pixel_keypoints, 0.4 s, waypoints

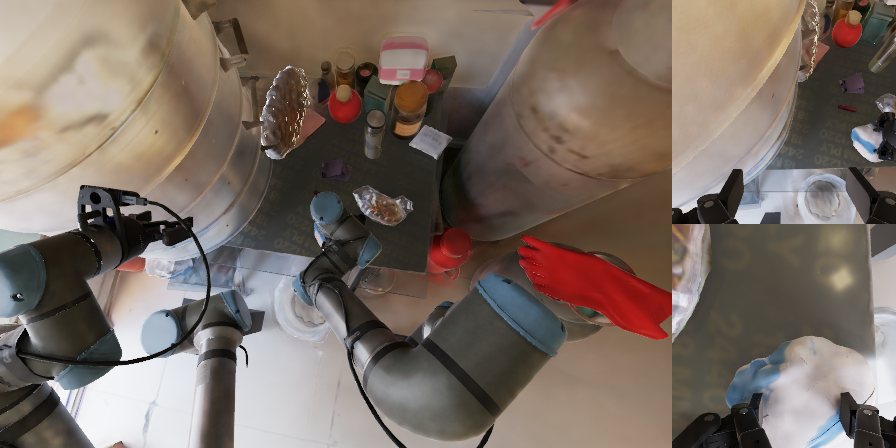R -4 30 1043, 7 24 97, -29 93 -21, 61. L -338 -12 668, 15 -28 95, 98 14 -12, 88. Camera 1573, -8 -23 -97

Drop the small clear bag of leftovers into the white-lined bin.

R495499477503489482494536477
